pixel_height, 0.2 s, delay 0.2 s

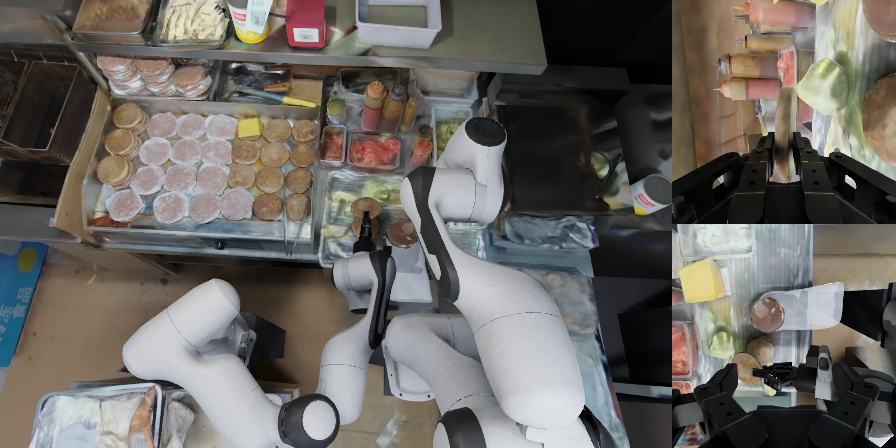R 257 855 354, -1 100 0, -5 0 -100, 85. L 119 1154 430, 8 26 96, -2 96 -26, 17. Camera 1313, 2 94 33, 100 -2 0

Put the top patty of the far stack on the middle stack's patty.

L368228117494501501501
